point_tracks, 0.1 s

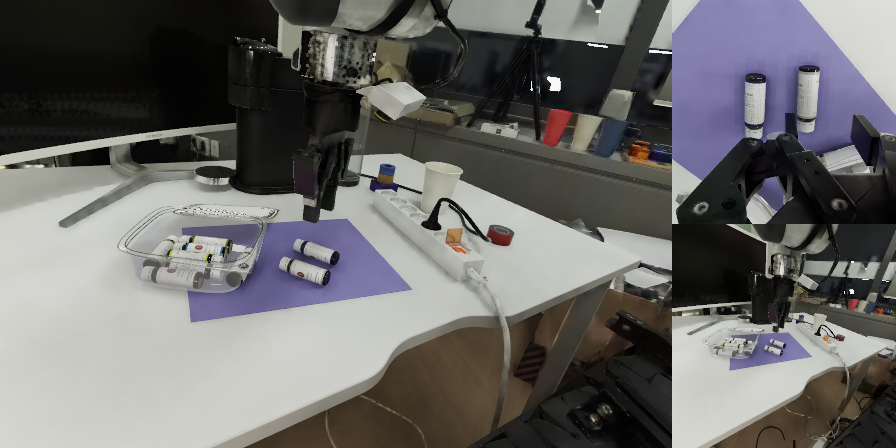R -23 -22 521, -13 90 42, -38 35 -86, 48. Camera 326, 13 -90 -43
0: (330.1, 121.7, 0.471)
1: (329.1, 201.5, 0.550)
2: (308.8, 216.6, 0.492)

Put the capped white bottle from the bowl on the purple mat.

0: (330.0, 122.9, 0.472)
1: (329.0, 202.4, 0.551)
2: (308.7, 217.6, 0.493)
